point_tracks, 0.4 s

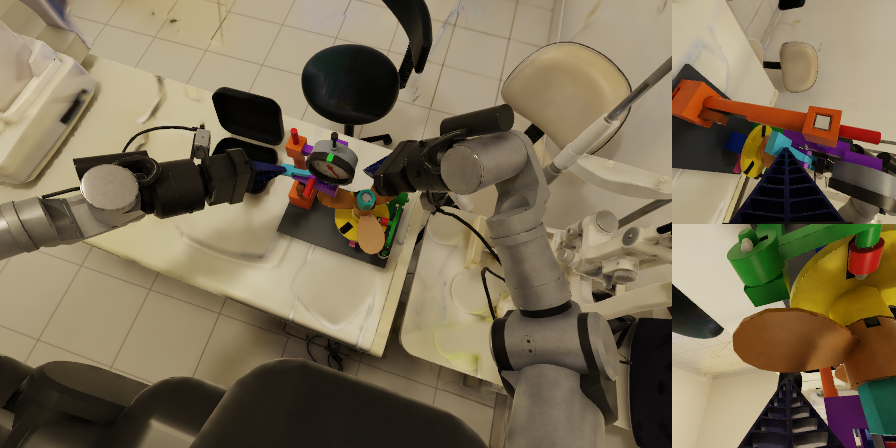R 66 -110 711, -46 -4 89, -59 76 -27, 0. L -106 -105 654, 79 -29 55, 36 -50 -79, 0. Camera 786, 0 -33 -94
0: (404.5, 165.2, 0.605)
1: (370.4, 168.1, 0.714)
2: (365.0, 175.0, 0.708)
10: (220.3, 183.3, 0.588)
11: (282.2, 166.0, 0.646)
12: (279.8, 172.5, 0.661)

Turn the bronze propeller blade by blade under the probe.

0: (414.2, 171.6, 0.612)
1: (379.1, 173.5, 0.721)
2: (373.8, 180.4, 0.715)
10: (221.2, 183.6, 0.591)
11: (282.7, 166.3, 0.649)
12: (280.3, 172.8, 0.664)
